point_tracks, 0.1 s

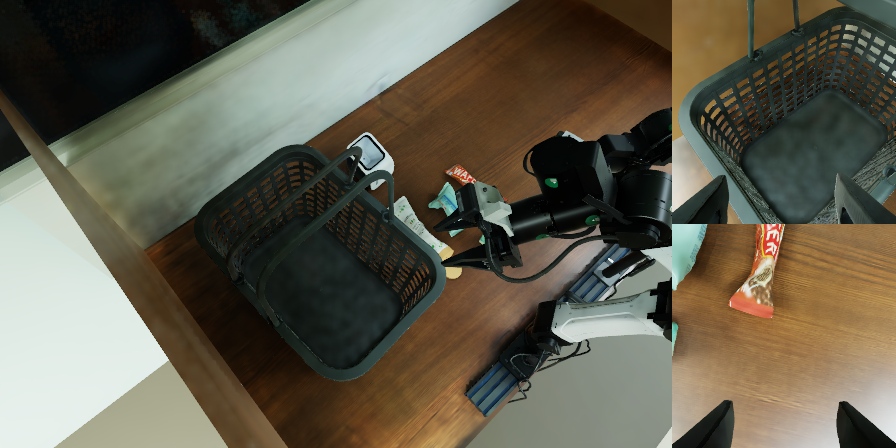R 498 -99 995, -35 14 93, 62 -70 34, 48. L 160 30 638, -84 29 46, -7 -89 45, 53. Camera 1011, -1 -45 -89
0: (606.1, 165.9, 0.883)
1: (550.5, 190.4, 0.983)
2: (564.2, 170.0, 1.006)
10: (533.9, 219.6, 0.582)
11: (442.7, 221.9, 0.654)
12: (451.8, 268.3, 0.621)

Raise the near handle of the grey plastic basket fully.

0: (606.3, 165.9, 0.883)
1: (550.7, 190.4, 0.983)
2: (564.4, 169.9, 1.006)
10: (540.9, 215.3, 0.575)
11: (448.2, 213.4, 0.648)
12: (454.1, 259.8, 0.614)
